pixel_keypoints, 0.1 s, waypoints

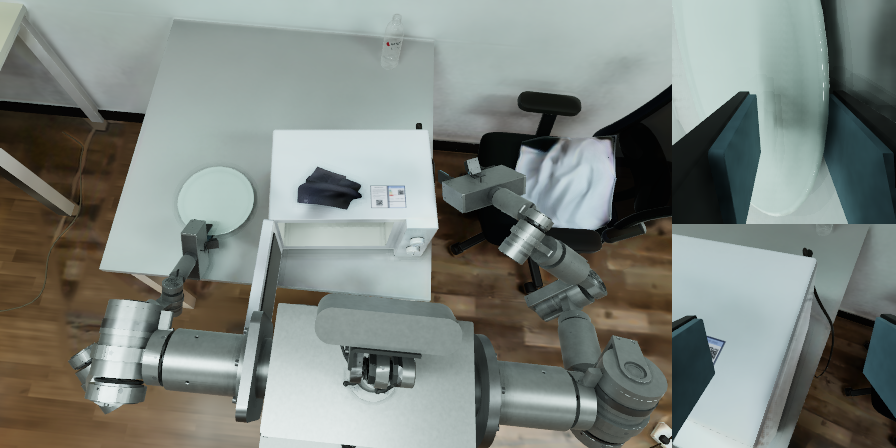R 287 -121 1056, -30 -40 87, 94 -28 19, 71. L -398 24 1373, 5 -47 88, -7 88 47, 28. Camera 1063, 2 -37 -93

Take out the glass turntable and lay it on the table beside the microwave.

R650449500602433499638417501 L359542500373523501372499498
